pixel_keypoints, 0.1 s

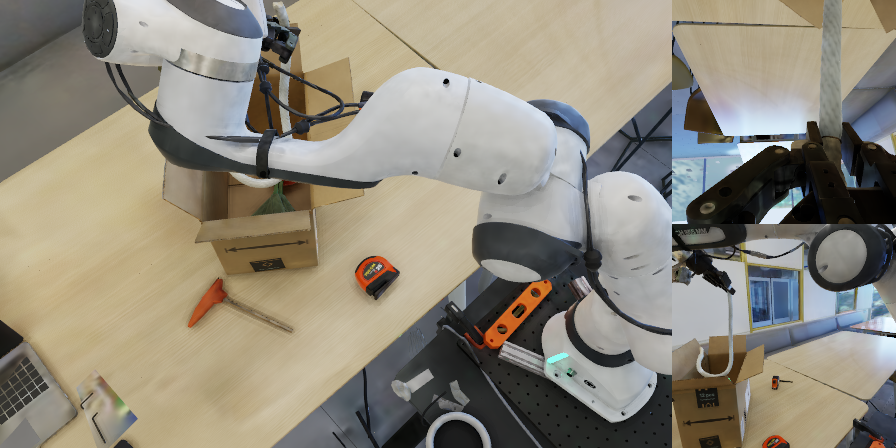R -73 -288 876, 48 -25 84, -74 -64 23, 17. Camera 1228, -1 -45 -89

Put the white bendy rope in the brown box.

R401248540453255539444245534
